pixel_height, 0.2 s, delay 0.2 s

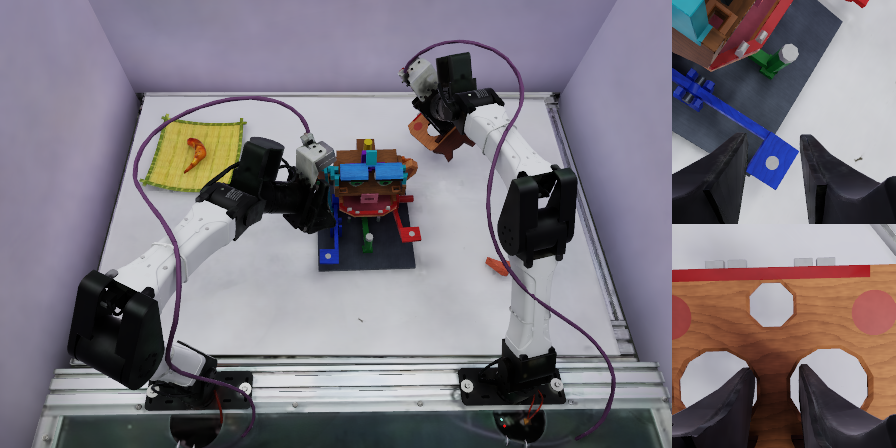R 254 813 738, -6 72 70, 70 -47 54, 24. L -9 778 453, 78 55 31, 55 -34 -77, 30. Camera 954, 1 87 49, 100 -1 0

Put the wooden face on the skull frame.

R458128198494480467476 L339217253532568500499
